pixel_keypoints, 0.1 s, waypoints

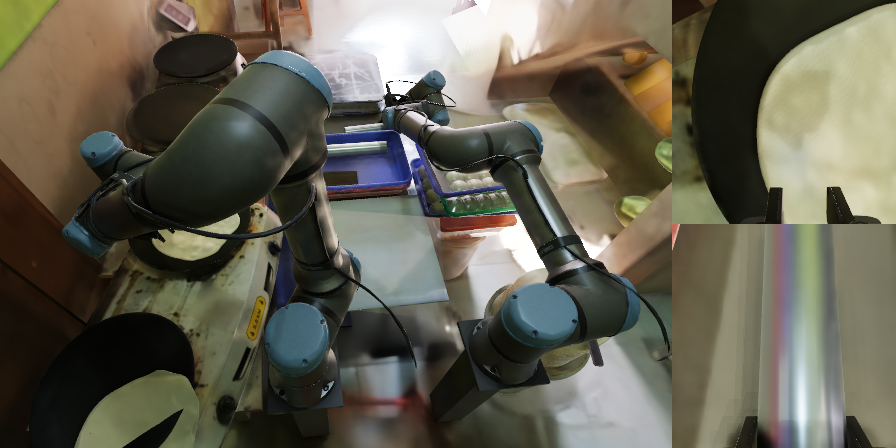R 186 -384 1535, -51 34 79, -17 -94 29, 48. L -447 25 993, 3 55 84, 56 -70 44, 28. Camera 1013, 0 -61 -80

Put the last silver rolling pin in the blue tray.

R565334500546363504545354496 L310473500338502502323525498
